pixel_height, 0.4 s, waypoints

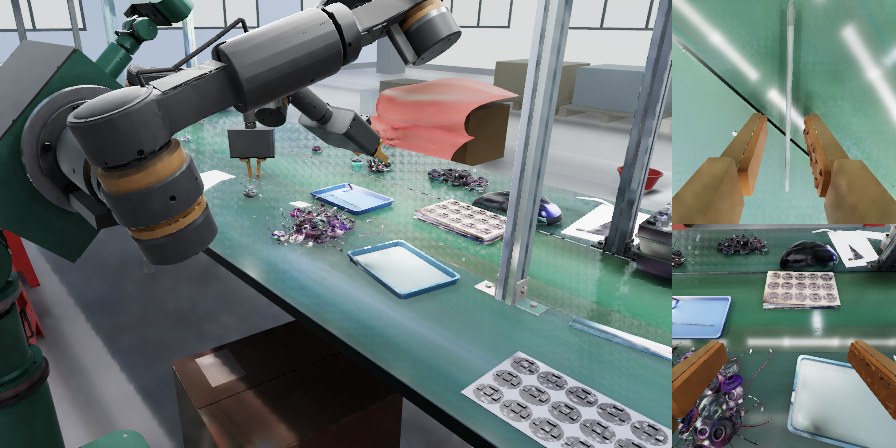R 69 260 1025, 61 61 51, 64 0 -77, 71. L -261 461 1568, 2 100 0, 100 -2 -7, 20. Camera 479, 0 38 93, 100 0 0

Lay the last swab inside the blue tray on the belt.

R369155216500500500501 L255175014500500500501
